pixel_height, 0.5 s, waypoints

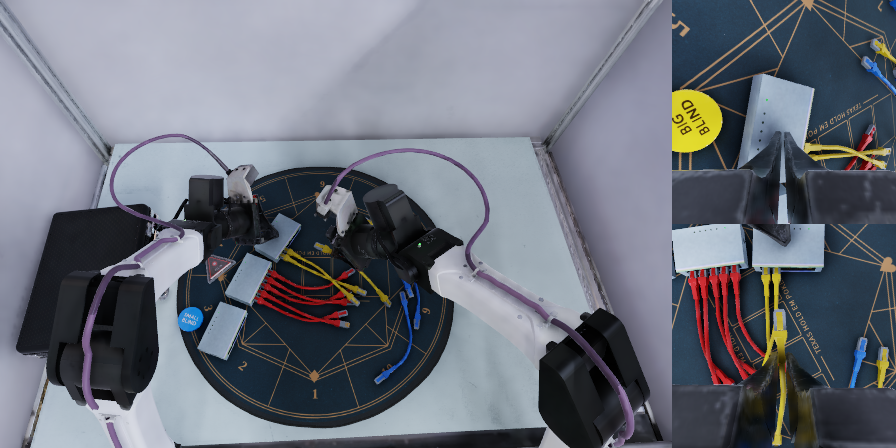R 15 722 327, -69 63 35, 47 4 88, 6. L -123 792 404, 56 64 52, 82 -51 -26, 0. Camera 837, 2 88 47, 100 -2 0

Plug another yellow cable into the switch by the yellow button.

R321253062506503504494 L271243022489499504500
